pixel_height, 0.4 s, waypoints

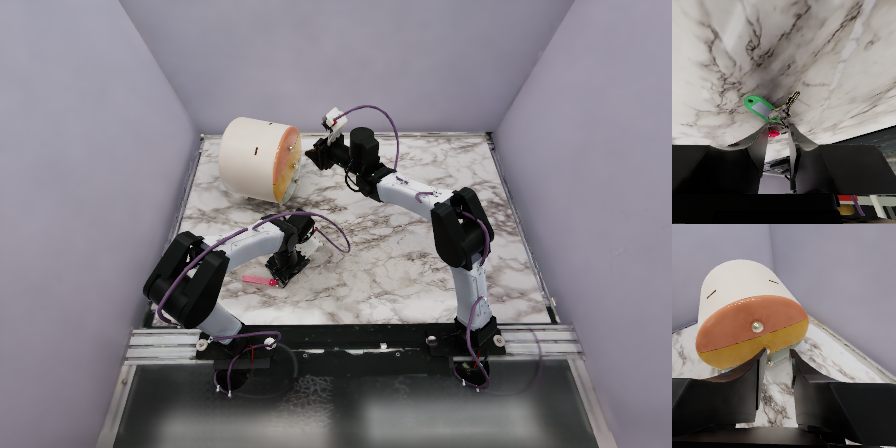R -66 635 610, -79 6 62, 62 1 79, 34. L -157 838 290, -1 100 -1, 72 0 -70, 30. Camera 852, 0 87 49, 100 0 0

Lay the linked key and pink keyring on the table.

R313149213499499499501 L281279016498500502485
